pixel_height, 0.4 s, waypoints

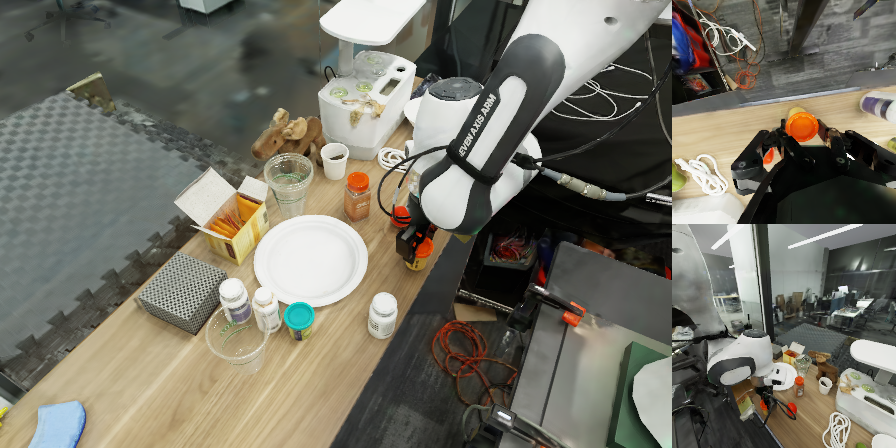R 154 674 527, 0 100 0, -64 0 -77, 52. Camera 723, 0 75 66, 100 0 0

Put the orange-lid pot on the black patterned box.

R431209163500499499460
